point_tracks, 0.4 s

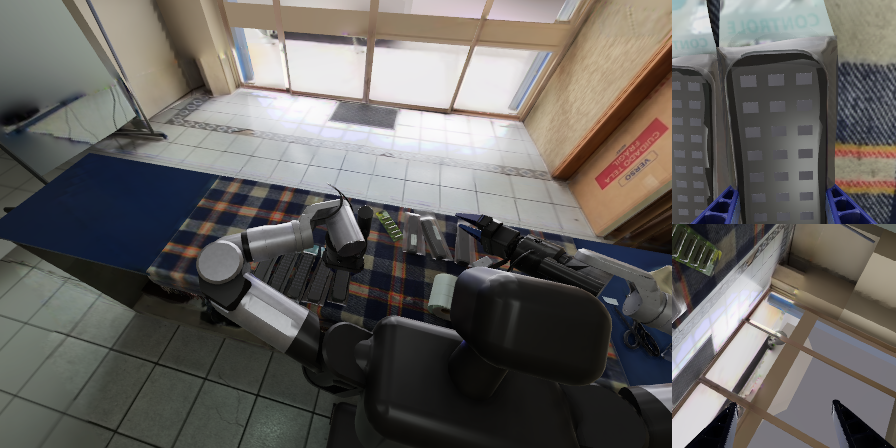R 353 -8 730, -59 -37 72, -49 -54 -69, 55. L 23 155 821, 4 50 87, 98 17 -14, 47. Camera 800, 0 -61 -79
0: (505.0, 238.7, 0.645)
1: (462.2, 228.3, 0.756)
2: (457.9, 214.0, 0.705)
10: (342.6, 258.1, 0.717)
11: (353.6, 274.5, 0.816)
12: (333.0, 270.4, 0.825)

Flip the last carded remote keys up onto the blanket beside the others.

0: (505.0, 239.0, 0.645)
1: (462.2, 228.7, 0.757)
2: (457.9, 214.2, 0.705)
10: (341.6, 267.0, 0.738)
11: (354.4, 282.7, 0.836)
12: (330.3, 277.4, 0.848)
